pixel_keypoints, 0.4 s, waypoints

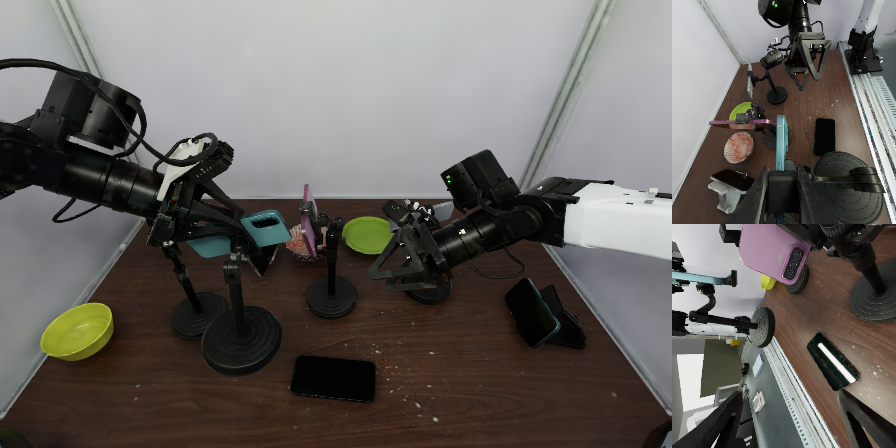R 75 82 484, -86 47 22, 41 35 84, 85. L -140 -6 435, 81 29 51, 10 79 -61, 24. Camera 583, 0 -77 -63

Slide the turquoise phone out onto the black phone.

R629503474542538462562578465 L338478529430533503433515468
